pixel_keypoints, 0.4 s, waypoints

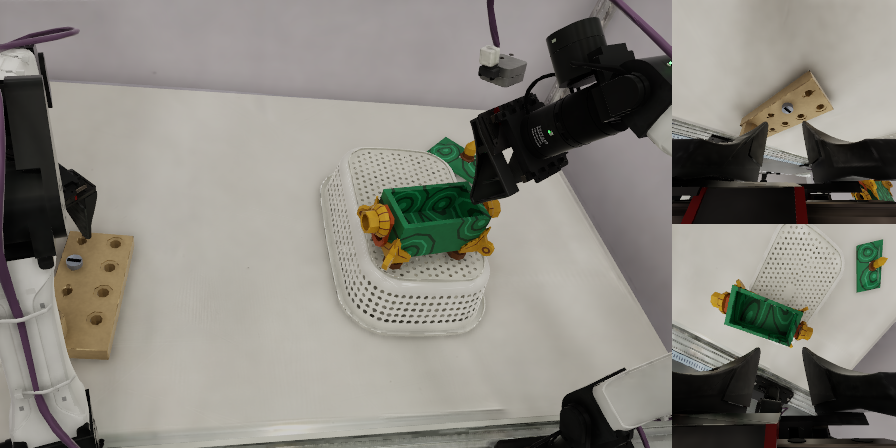R 204 -53 786, -51 19 84, 76 -36 55, 67. L -365 21 807, -18 67 72, 57 -53 64, 56. Camera 731, 19 -68 -71

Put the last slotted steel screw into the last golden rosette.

R732400500636455502675425498 L225435525263519512208539532
